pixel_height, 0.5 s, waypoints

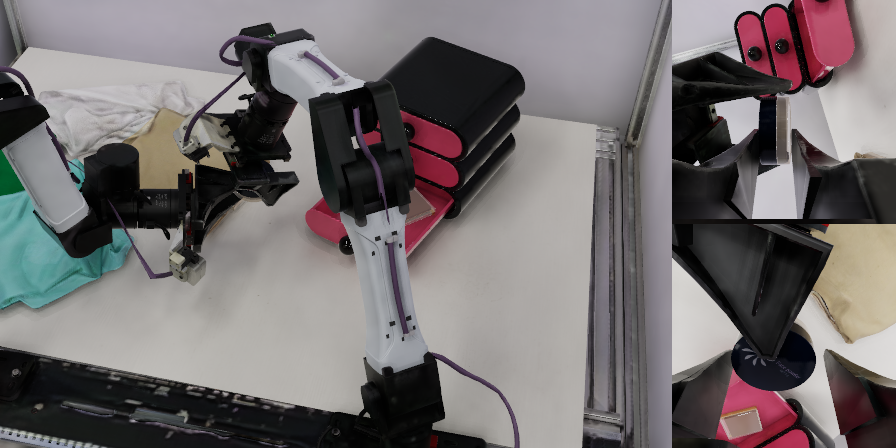R -118 922 1053, -41 91 4, -41 -22 88, 84. L -141 925 1030, 98 13 14, -15 97 19, 26. Camera 1048, 0 70 72, 100 0 0

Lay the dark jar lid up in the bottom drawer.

R257178125500500500466 L239188124500499500485
